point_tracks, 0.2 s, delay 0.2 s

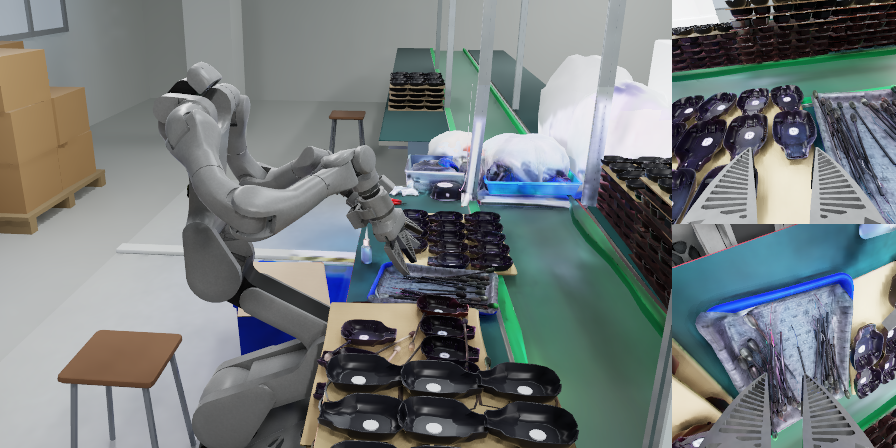R 193 108 1814, 45 78 44, 42 -62 66, 42. L 243 39 2052, 81 58 8, -21 41 -89, 77. Camera 829, 0 -94 -34
0: (389.8, 229.7, 1.761)
1: (404.1, 272.2, 1.794)
2: (412.3, 256.9, 1.835)
10: (384.4, 213.9, 2.043)
11: (414.7, 244.0, 2.009)
12: (418.0, 230.2, 2.095)

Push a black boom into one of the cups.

0: (410.5, 230.1, 1.804)
1: (422.6, 272.7, 1.828)
2: (425.3, 263.8, 1.868)
10: (393.5, 219.9, 2.036)
11: (423.1, 251.1, 2.002)
12: (425.7, 238.2, 2.090)
